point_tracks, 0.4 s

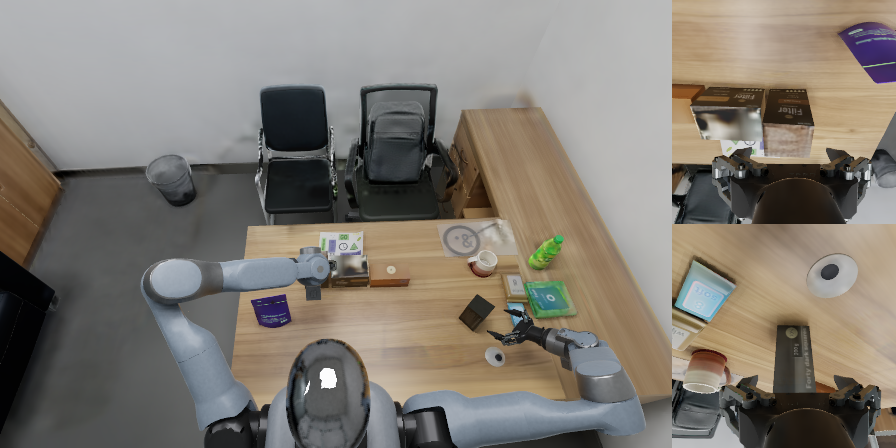R 547 330 1269, -53 -10 84, -72 57 -39, 103. L -73 145 1284, -3 8 100, -100 5 -3, 103. Camera 1349, -1 -57 -82
0: (529.5, 332.3, 1.169)
1: (505.1, 308.5, 1.293)
2: (485.4, 332.7, 1.245)
10: (313.6, 267.1, 1.165)
11: (297.1, 266.6, 1.283)
12: (332.5, 264.8, 1.286)

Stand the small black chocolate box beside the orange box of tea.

0: (518.0, 328.3, 1.198)
1: (495.6, 305.3, 1.323)
2: (475.7, 328.8, 1.276)
10: (313.6, 267.1, 1.165)
11: (297.0, 266.7, 1.283)
12: (332.5, 264.8, 1.286)
